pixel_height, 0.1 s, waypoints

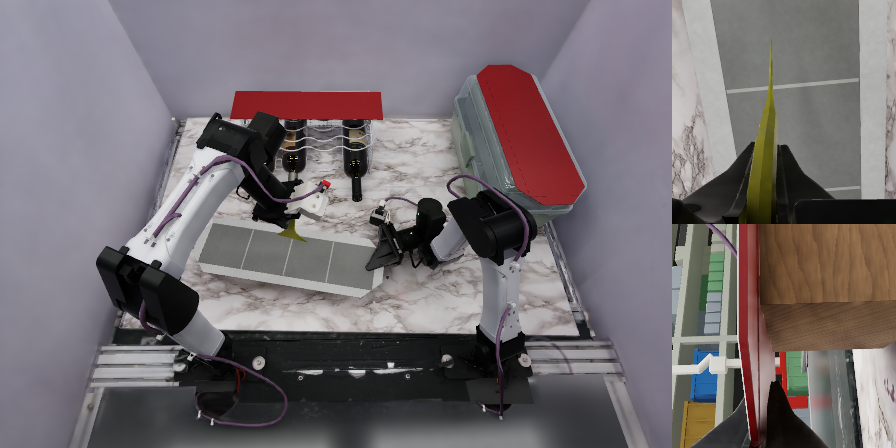R 84 784 327, -95 1 -30, 1 100 0, 3. L -103 635 361, 47 87 -12, -26 1 -96, 7. Camera 852, 0 87 49, 100 0 0

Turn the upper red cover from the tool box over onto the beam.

R369264066499502499497 L296228203499506499493
